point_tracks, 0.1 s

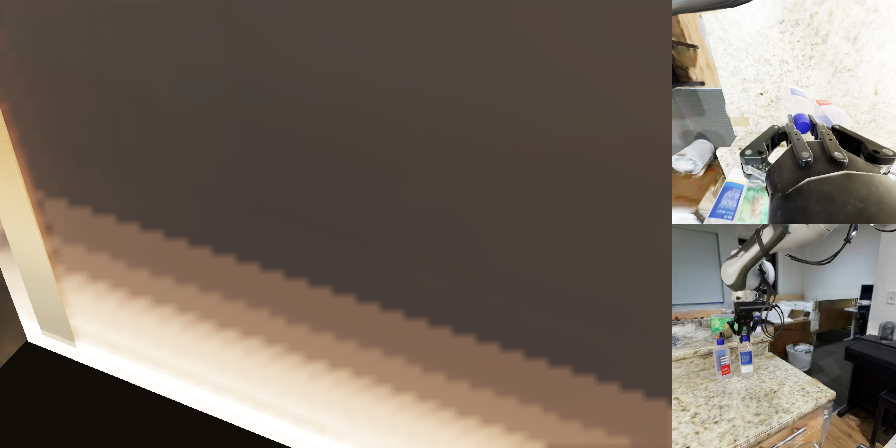R -158 -108 1141, -8 71 70, -41 61 -68, 30. Camera 849, 0 -75 -66
0: (221.4, 74.1, 1.058)
1: (231.5, 136.7, 1.158)
2: (213.3, 156.5, 1.124)

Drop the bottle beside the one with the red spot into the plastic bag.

0: (220.8, 55.7, 1.039)
1: (225.2, 126.6, 1.130)
2: (217.7, 134.6, 1.116)
